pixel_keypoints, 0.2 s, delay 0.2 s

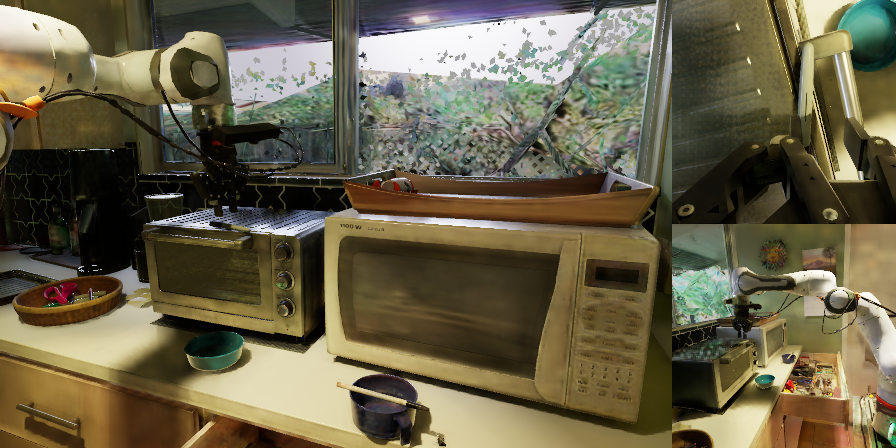R -236 -32 913, 6 96 26, -61 24 -76, 36. Camera 438, -1 -98 -19

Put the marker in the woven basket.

R387394510402472510385479515
